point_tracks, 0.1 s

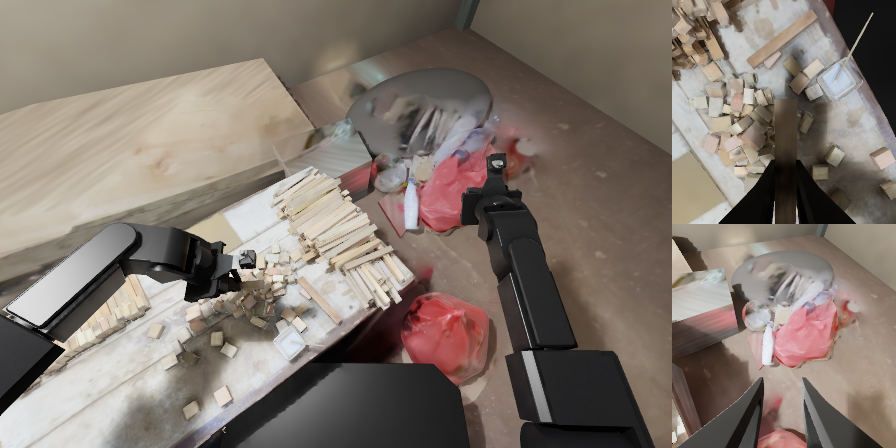R 302 -69 642, 11 -45 89, 99 -5 -15, 28. L -202 122 599, 34 45 82, 8 86 -51, 15. Base. Camera 756, 1 -51 -86
0: (496.6, 215.8, 0.536)
1: (464.5, 192.9, 0.646)
2: (488.4, 191.3, 0.638)
10: (190.8, 264.0, 0.501)
11: (234.3, 293.0, 0.590)
12: (235.9, 276.3, 0.608)
base: (0.000, 0.000, 0.000)

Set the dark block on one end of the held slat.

0: (496.6, 215.8, 0.536)
1: (464.5, 192.9, 0.646)
2: (488.4, 191.4, 0.638)
10: (190.8, 263.9, 0.501)
11: (234.7, 289.3, 0.594)
12: (235.7, 279.7, 0.604)
base: (0.001, 0.001, 0.019)
